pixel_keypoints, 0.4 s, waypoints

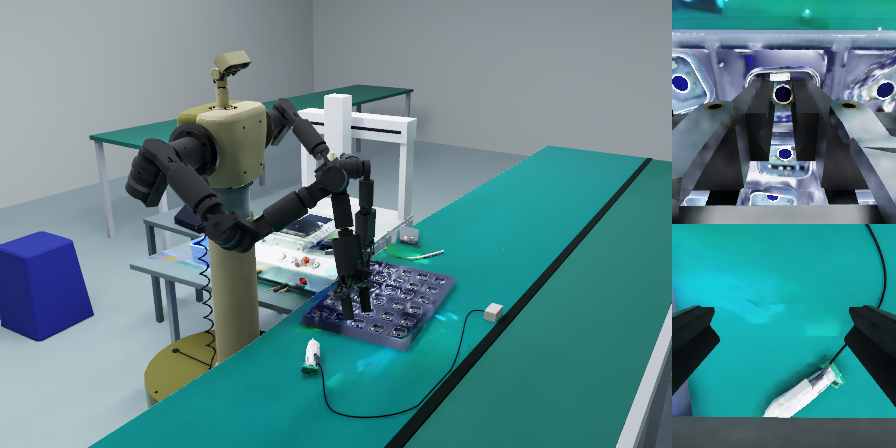R 55 228 1495, 15 99 -1, -51 7 -86, 76. L 93 151 1984, -1 95 31, 44 -28 85, 11. Camera 859, 0 -94 -34

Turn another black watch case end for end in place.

R515566500532632502512643498 L529519501529569499526572503
